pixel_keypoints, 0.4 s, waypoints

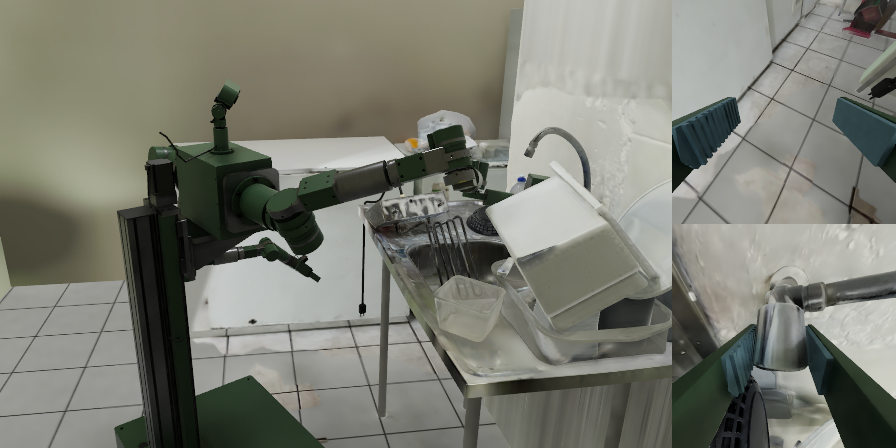R 631 -28 1538, 99 17 3, 17 -92 -35, 39. L -106 213 2467, 59 48 65, 61 27 -75, 86. Base. Head -30 31. Camera 703, 0 -94 -34

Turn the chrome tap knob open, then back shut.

R705449486738488496743479503 L457557500482582500468570500 B500500500
